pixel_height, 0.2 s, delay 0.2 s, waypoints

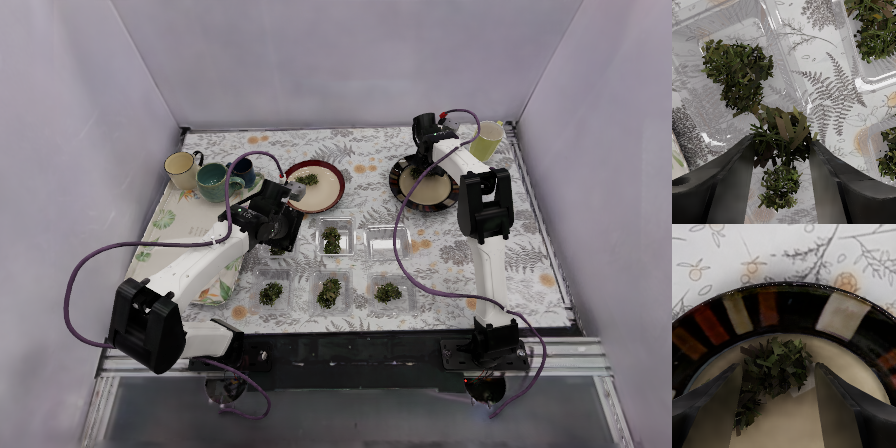R 278 913 746, 34 77 54, 85 -1 -52, 50. L -148 825 446, 19 86 48, 93 1 -37, 36. Camera 944, -2 86 51, 100 2 0

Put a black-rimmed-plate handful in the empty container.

R430170017500499500493 L268282085493509503496
